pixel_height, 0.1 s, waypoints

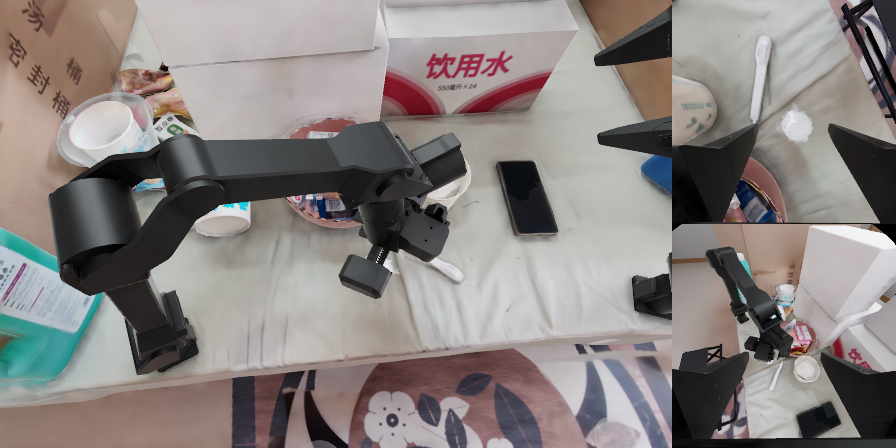R 233 233 231, -75 62 21, 26 -1 97, 86. L 83 550 208, 19 98 -9, -45 1 -89, 80. Camera 619, 0 90 43, 100 0 0

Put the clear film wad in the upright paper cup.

R614094386500500500500 L386255066501506500499
